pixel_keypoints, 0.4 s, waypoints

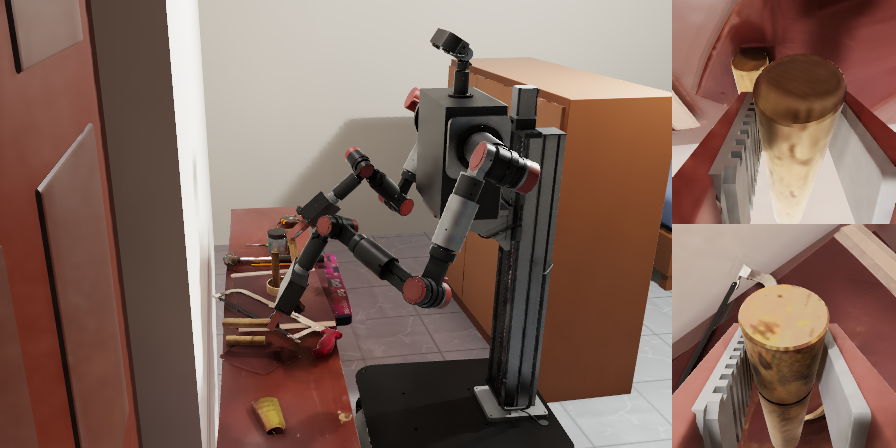R -130 33 2037, -74 66 10, 24 12 96, 22. L -159 246 1707, -47 82 32, -4 34 -94, 23. Camera 889, 0 -94 -34

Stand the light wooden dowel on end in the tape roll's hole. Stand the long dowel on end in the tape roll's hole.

R494483490461517487460513482 L458589500436651503438641497
